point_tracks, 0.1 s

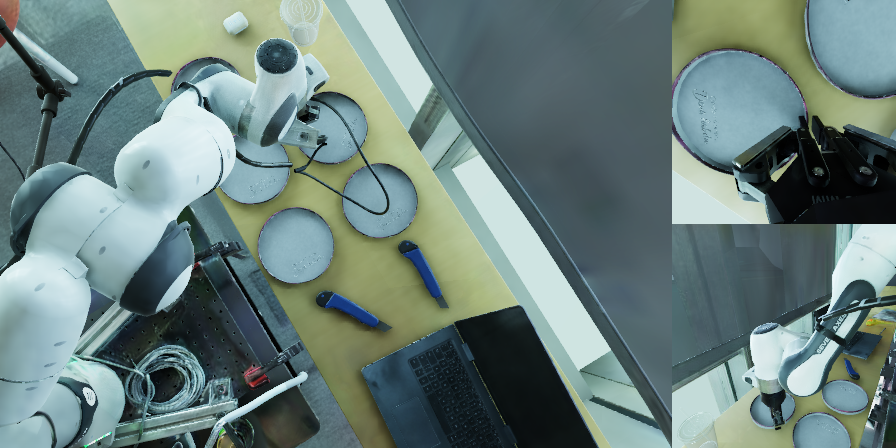R -100 -237 1209, 0 13 99, -99 -12 1, 14. Camera 1185, 0 -14 -99
0: (288.3, 102.6, 1.090)
1: (300.2, 122.2, 1.209)
2: (285.5, 120.4, 1.209)

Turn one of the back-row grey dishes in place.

0: (288.8, 102.4, 1.091)
1: (297.6, 122.0, 1.210)
2: (289.0, 121.0, 1.210)
